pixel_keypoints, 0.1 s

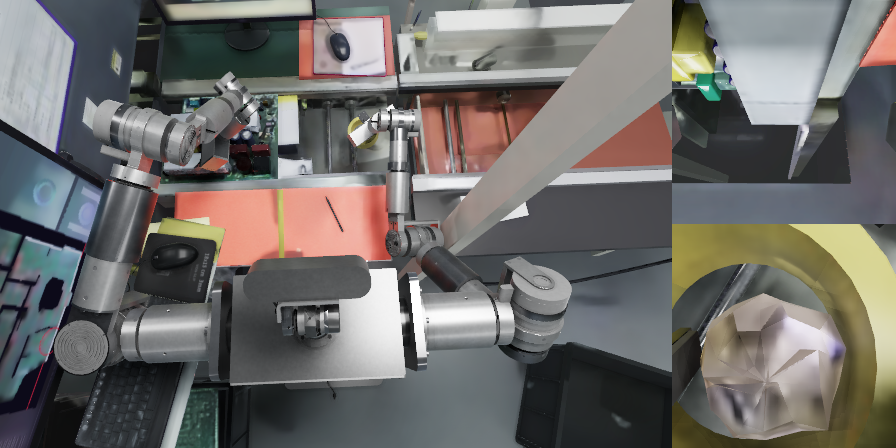R 104 -311 1264, -5 -16 99, 82 -56 -5, 66. L -412 -207 1144, -67 24 70, 4 96 -28, 79. Camera 1248, -1 -29 -96

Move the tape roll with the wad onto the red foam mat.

R522368463513377466523363466 L381373500362422499364373501
